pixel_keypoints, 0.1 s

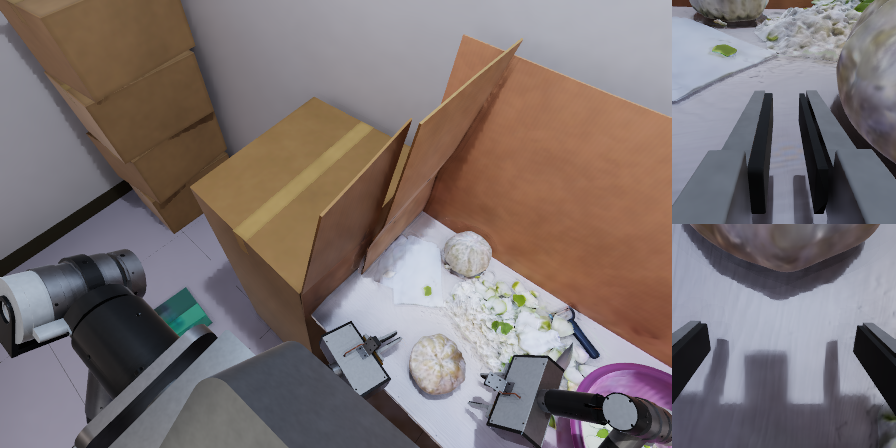R 313 361 756, -33 32 89, 57 -69 45, 60. L 138 269 823, 83 -26 48, 52 65 -55, 10. Camera 882, 0 -56 -83

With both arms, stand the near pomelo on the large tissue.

R682755510632770509646720508 L520709502564681505558669500
